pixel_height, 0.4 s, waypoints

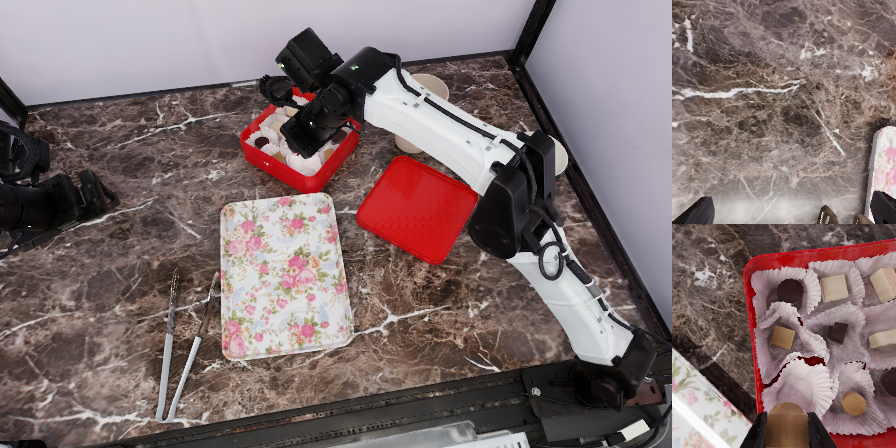R -67 603 499, -40 87 30, 64 3 77, 24. L -387 575 336, 13 88 46, 91 -29 30, 95. Camera 716, 0 88 48, 100 0 0

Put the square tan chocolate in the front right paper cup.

R302146095500503496476 L085213141
